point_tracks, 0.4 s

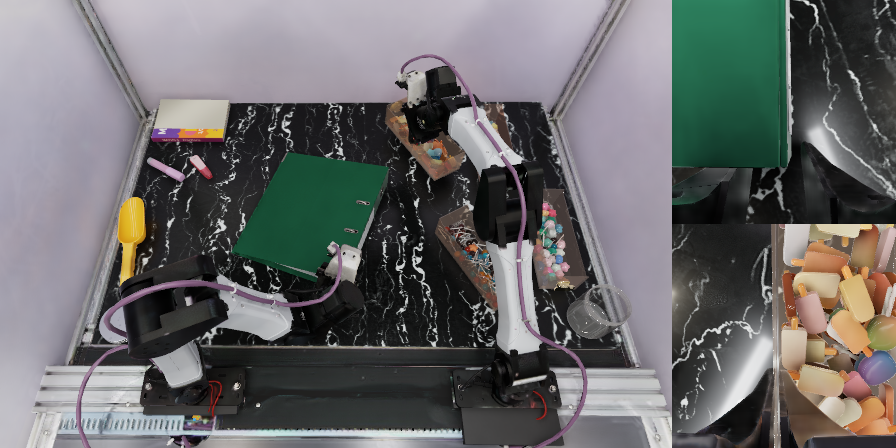R 188 -216 1126, -31 -10 94, 87 -43 24, 2. L 11 139 994, 30 -39 87, 93 32 -18, 28. Camera 949, -2 -51 -86
0: (437.0, 132.5, 1.013)
1: (408.0, 138.6, 1.124)
2: (415.3, 135.2, 1.129)
10: (323.1, 318.6, 0.889)
11: (351.4, 291.4, 0.990)
12: (330.8, 283.7, 0.998)

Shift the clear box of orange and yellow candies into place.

0: (438.9, 134.4, 1.016)
1: (415.0, 137.7, 1.131)
2: (422.4, 135.7, 1.134)
10: (323.0, 318.7, 0.888)
11: (345.3, 289.4, 0.991)
12: (336.8, 286.2, 0.995)
